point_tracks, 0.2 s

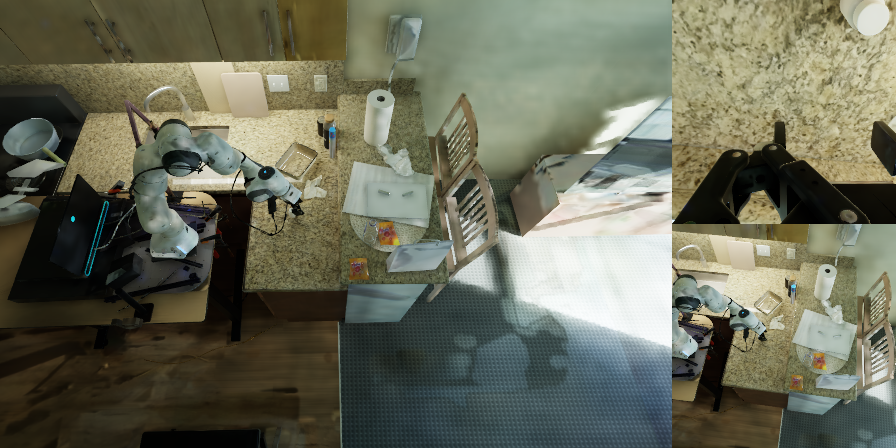R -172 -81 1730, 32 38 87, -17 -88 45, 66. Camera 1644, 0 -45 -89
0: (290.6, 196.8, 1.626)
1: (302.3, 215.3, 1.711)
2: (300.2, 200.4, 1.750)

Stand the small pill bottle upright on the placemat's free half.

0: (286.3, 195.6, 1.646)
1: (297.8, 213.9, 1.730)
2: (295.8, 199.2, 1.769)
